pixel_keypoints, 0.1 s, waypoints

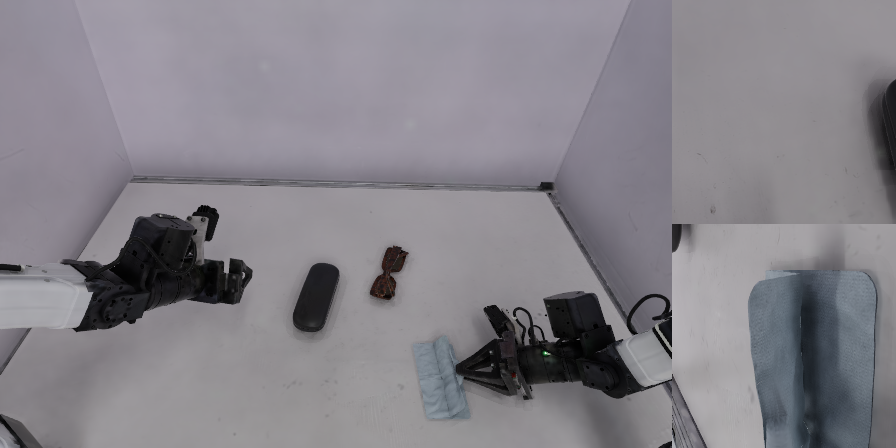R 210 238 695, -87 24 43, 47 67 57, 8. L -194 82 734, 32 -2 95, 95 8 -32, 90. Camera 661, 2 -76 -65

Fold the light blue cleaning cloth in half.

R707706500626714504630723497 L340587500
